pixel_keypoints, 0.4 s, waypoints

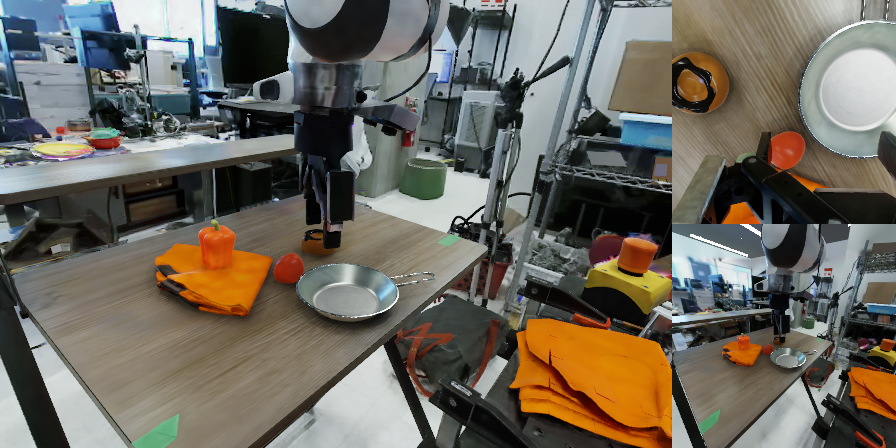R -19 14 546, -3 93 36, 32 36 -88, 82. Camera 300, 6 -93 -37

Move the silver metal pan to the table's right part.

R578420505550524500585569514
